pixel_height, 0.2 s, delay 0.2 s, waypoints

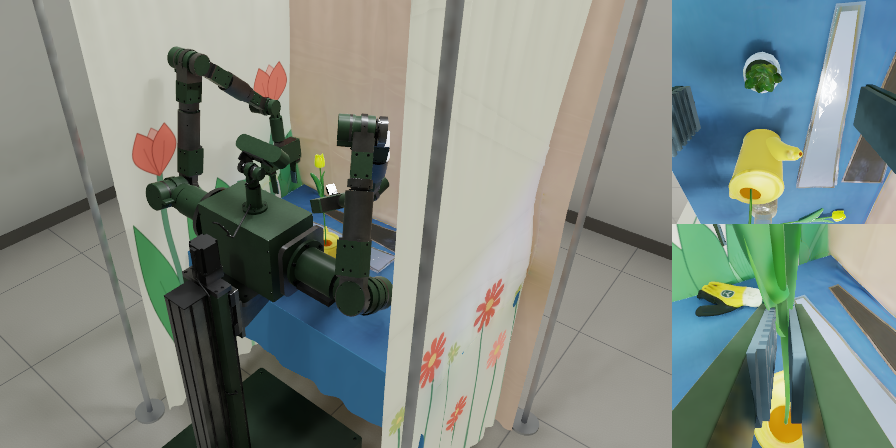R -39 1021 1615, -40 52 76, 90 4 44, 7. L -179 1058 1791, 8 99 -7, 64 0 77, 86. Camera 1289, 0 56 83, 100 0 0

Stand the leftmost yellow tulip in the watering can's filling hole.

R324210240502501501493 L285185231500500501501
